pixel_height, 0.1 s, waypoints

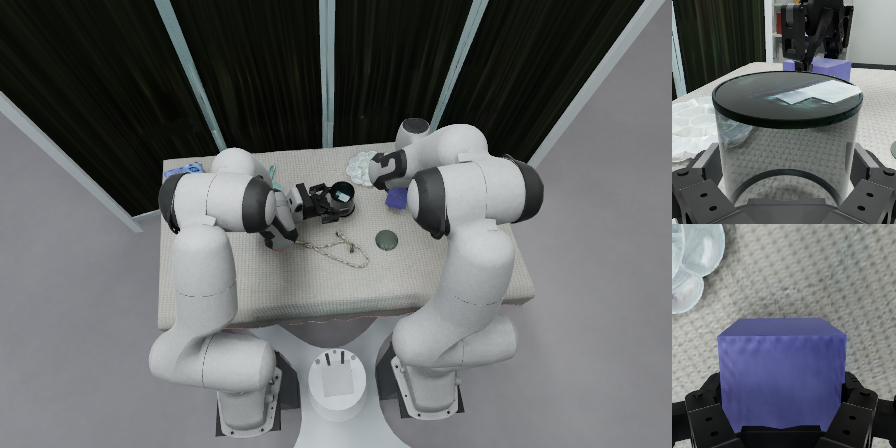R 198 1094 687, 0 100 0, 95 0 -31, 64. L 4 1097 662, 91 20 36, 37 0 -93, 81. Camera 1166, -1 89 46, 100 2 0

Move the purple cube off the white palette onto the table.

R398195055500501500460 L341202053501500500460
